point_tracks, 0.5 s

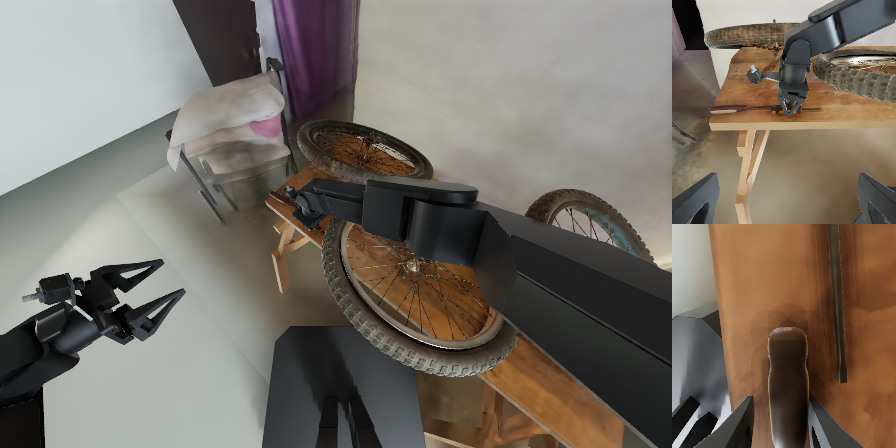R -79 2 695, -11 48 87, 65 -63 43, 30. L -307 100 384, 64 -47 60, 74 57 -35, 79. Base. Camera 619, 0 -50 -87
0: (312.3, 204.0, 0.590)
1: (306.3, 229.5, 0.684)
2: (317.0, 219.7, 0.705)
10: (74.2, 330.5, 0.311)
11: (179.7, 298.1, 0.367)
12: (154.0, 261.7, 0.401)
base: (0.000, 0.000, 0.000)

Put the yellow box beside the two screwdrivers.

0: (312.1, 198.7, 0.557)
1: (306.4, 227.0, 0.650)
2: (318.1, 216.5, 0.672)
10: (74.2, 330.6, 0.311)
11: (179.8, 298.4, 0.366)
12: (153.8, 261.5, 0.401)
base: (0.000, 0.000, -0.001)
